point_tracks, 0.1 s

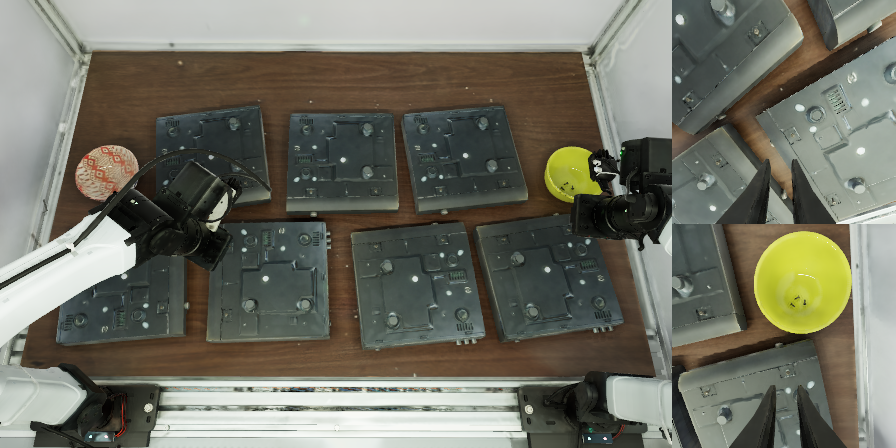R 426 -7 830, 2 5 100, 100 9 -2, 19. L -212 31 818, 8 12 99, 87 47 -13, 19. Camera 861, 0 -36 -93
0: (621.0, 215.2, 0.710)
1: (570.1, 218.9, 0.831)
2: (592.5, 220.8, 0.830)
10: (184.7, 235.7, 0.699)
11: (221.9, 247.8, 0.815)
12: (202.9, 236.9, 0.820)

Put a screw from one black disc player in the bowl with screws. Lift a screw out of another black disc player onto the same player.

0: (620.8, 213.2, 0.715)
1: (570.1, 220.9, 0.835)
2: (592.1, 222.3, 0.834)
10: (190.6, 230.2, 0.706)
11: (228.7, 245.1, 0.820)
12: (211.4, 233.4, 0.827)
